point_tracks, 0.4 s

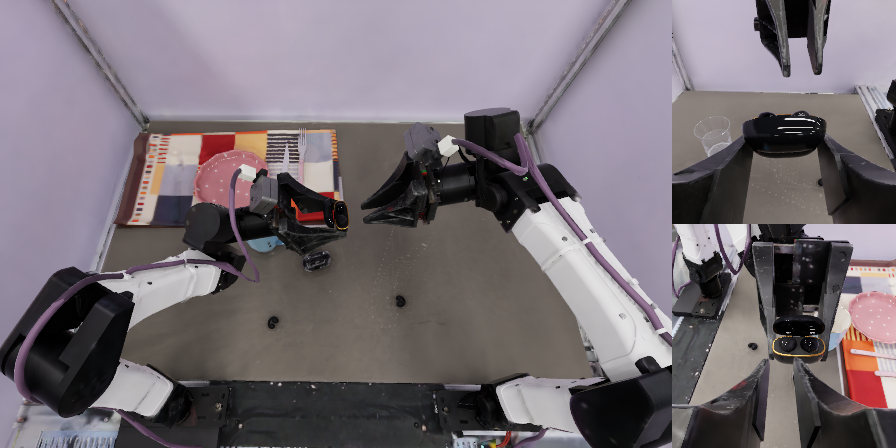R 53 -22 545, -98 16 7, -11 -88 46, 22. L 1 -10 593, 97 -16 -18, 6 89 -45, 54. Camera 801, 0 -45 -89
0: (448.2, 197.0, 0.536)
1: (372.3, 221.8, 0.535)
2: (368.1, 198.5, 0.554)
10: (270.0, 229.6, 0.615)
11: (338.0, 238.1, 0.577)
12: (335.2, 199.5, 0.610)

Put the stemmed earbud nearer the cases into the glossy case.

0: (452.8, 195.1, 0.530)
1: (375.5, 219.4, 0.530)
2: (371.6, 196.1, 0.549)
10: (269.9, 229.6, 0.615)
11: (337.5, 232.8, 0.581)
12: (335.5, 204.2, 0.606)
